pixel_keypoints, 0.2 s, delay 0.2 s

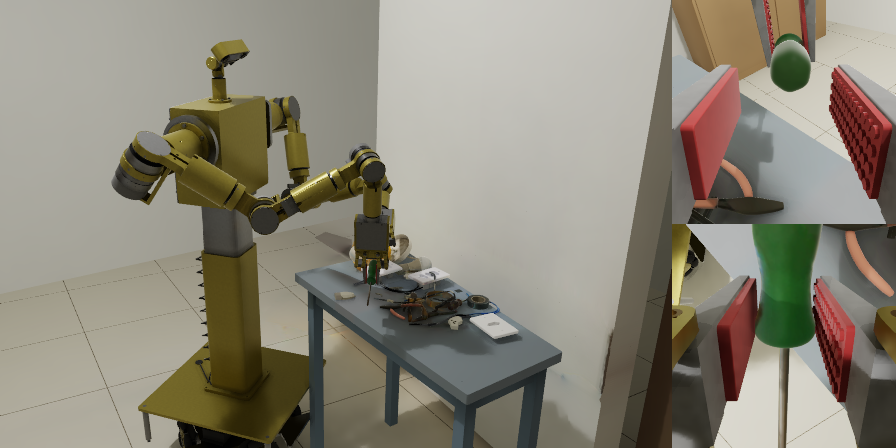R 99 150 1745, 2 82 57, 99 5 -11, 25. L 119 85 1845, -13 57 -81, -98 5 19, 40. Camera 873, 0 -94 -34

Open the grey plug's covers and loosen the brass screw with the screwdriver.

R540502538535552536542552537 L543507500529543500551542500
